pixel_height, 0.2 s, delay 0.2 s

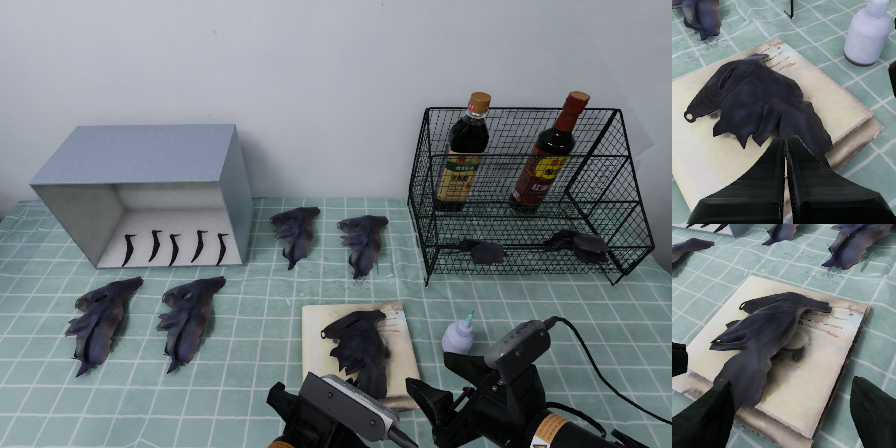R 130 464 178, -54 53 65, 82 16 55, 64. L 20 483 165, 44 54 72, 85 -1 -52, 0. Camera 561, 1 72 69, 100 -1 0

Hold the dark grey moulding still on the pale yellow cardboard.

R467363089521474469501 L362394071502497498500
